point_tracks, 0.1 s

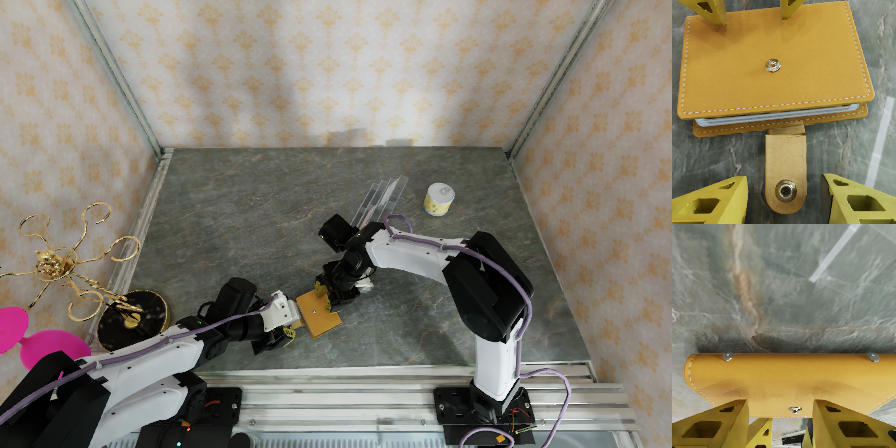R -28 185 840, -46 67 59, 47 74 -48, 29. L -110 238 823, 64 19 75, 38 77 -52, 32. Camera 829, 2 -56 -83
0: (348.0, 272.0, 0.769)
1: (319.5, 293.1, 0.851)
2: (328.8, 310.5, 0.828)
10: (246.7, 327.2, 0.733)
11: (292.5, 336.2, 0.810)
12: (285.7, 315.7, 0.837)

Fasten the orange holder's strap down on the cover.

0: (348.3, 274.0, 0.773)
1: (320.5, 295.9, 0.854)
2: (330.3, 313.4, 0.829)
10: (246.6, 327.3, 0.733)
11: (291.4, 333.2, 0.814)
12: (286.5, 318.5, 0.833)
